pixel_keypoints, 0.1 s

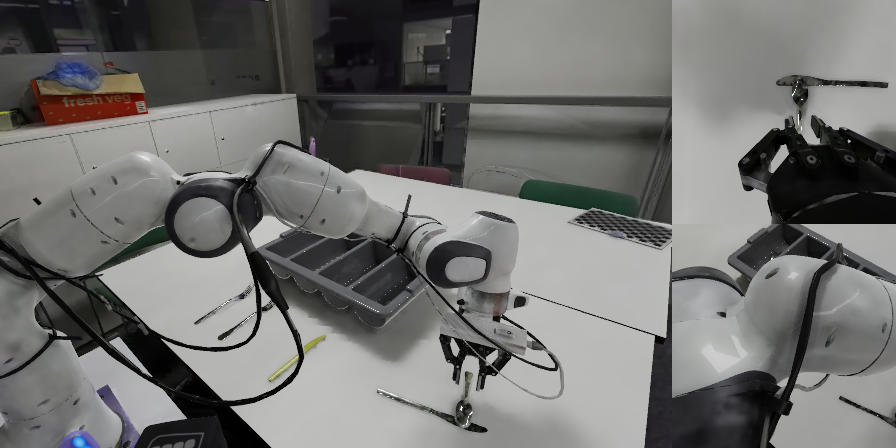R 267 315 709, -4 96 26, -91 -15 40, 35. Camera 639, -6 -91 -42

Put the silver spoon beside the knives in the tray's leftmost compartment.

R638662507643744511617733508
